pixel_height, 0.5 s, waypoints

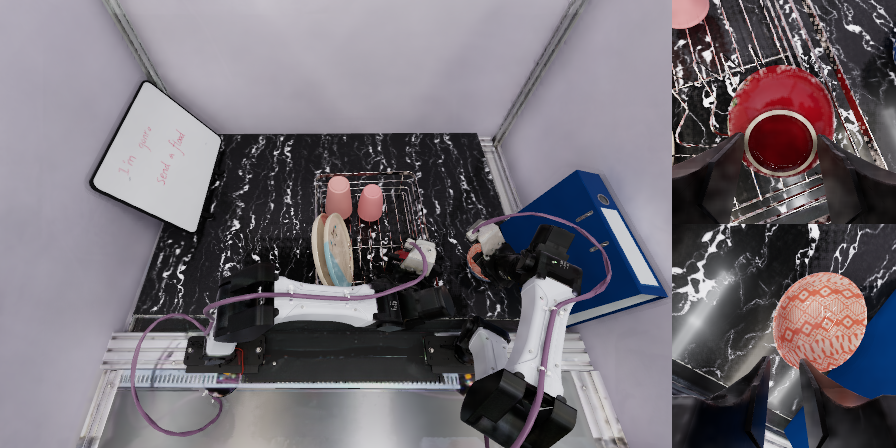R 374 730 297, -17 82 55, 74 -26 61, 26. L 170 725 287, 29 46 84, 95 -3 -32, 60. Camera 854, -1 86 51, 100 1 0

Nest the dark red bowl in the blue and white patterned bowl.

R484263136498501510501 L407260189500499498459
